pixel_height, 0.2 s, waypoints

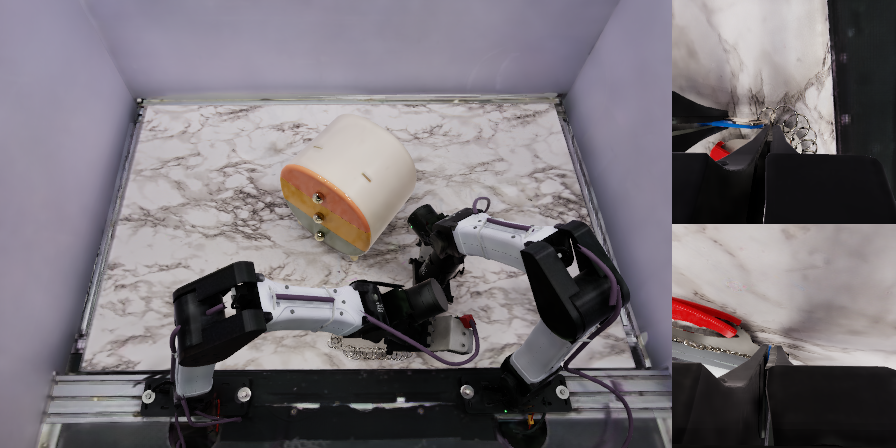R 161 942 316, -27 93 -24, 96 24 -15, 3. L 149 929 263, 55 83 0, -14 10 -99, 3. Camera 965, 0 87 49, 100 0 0

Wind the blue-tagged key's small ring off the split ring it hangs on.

R416317020499500497497 L407342030505498523497
